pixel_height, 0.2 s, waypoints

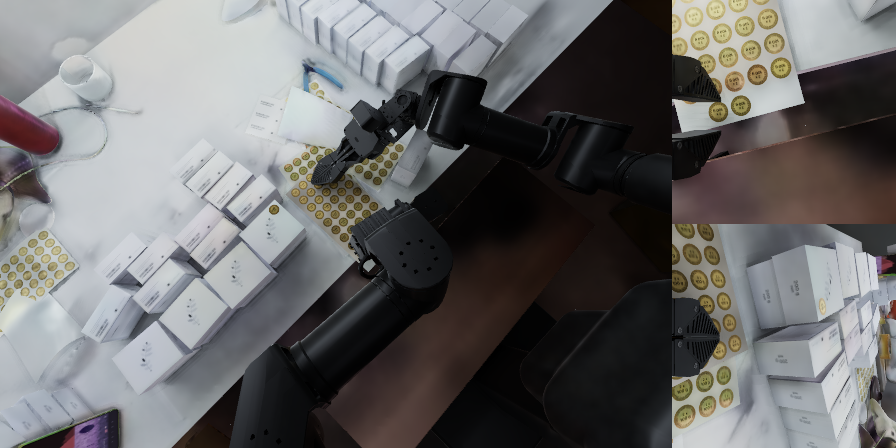R -41 740 263, -72 53 -46, -50 6 86, 0. L 92 729 90, 0 100 -2, 53 -2 -85, 27. Camera 763, 0 98 21, 100 0 0

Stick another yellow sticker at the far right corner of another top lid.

R319180022500500499500 L377252036501500501499
